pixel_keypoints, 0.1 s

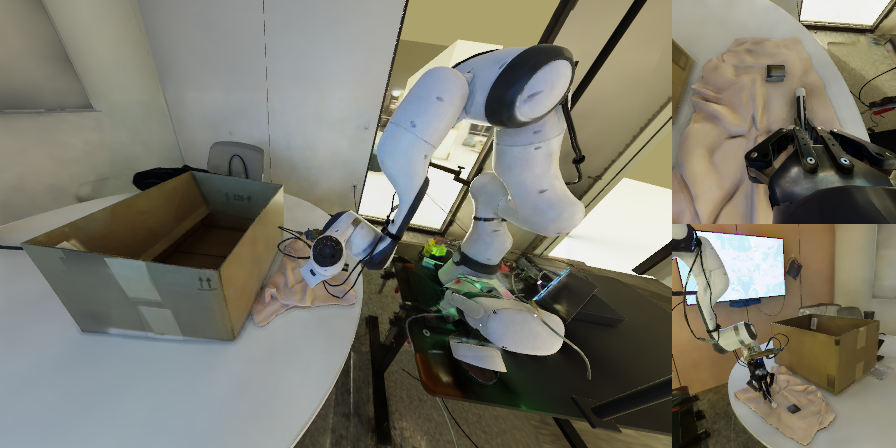R -21 169 732, -1 33 95, 99 15 -4, 16. Camera 553, 14 -84 -53

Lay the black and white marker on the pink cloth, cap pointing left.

R490560493488565494493566495
